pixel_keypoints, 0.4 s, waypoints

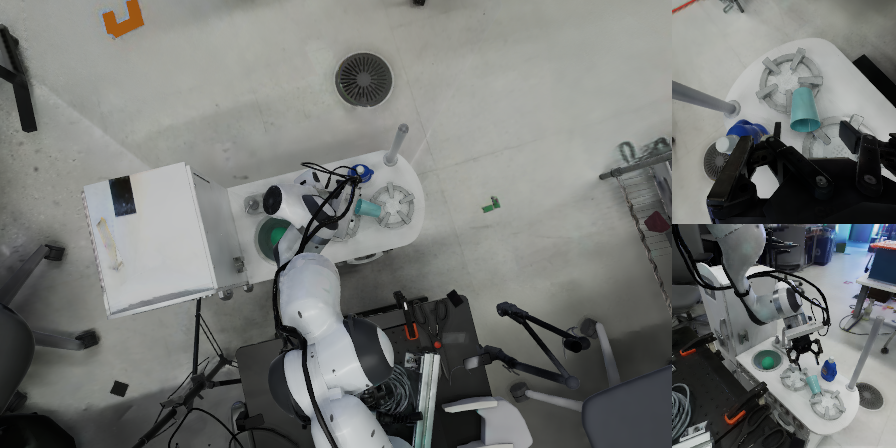R 51 -49 1399, 57 2 82, -29 94 18, 72. Camera 1503, -1 -7 -100

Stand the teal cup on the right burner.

R496471500527452498517498498
